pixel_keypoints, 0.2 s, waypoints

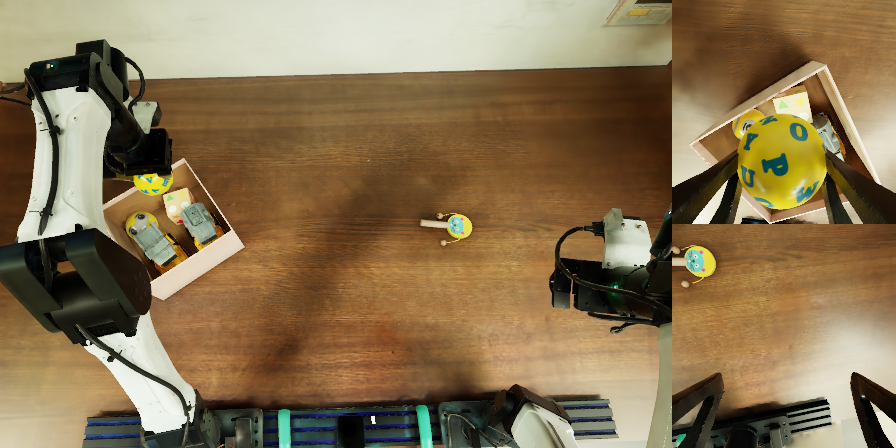R 374 91 605, 13 10 99, 99 8 -13, 95. L -321 -86 712, -7 33 94, 99 -8 10, 55. Camera 792, 0 -36 -93

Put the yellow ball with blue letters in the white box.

R800599500 L279379477322431478301436484
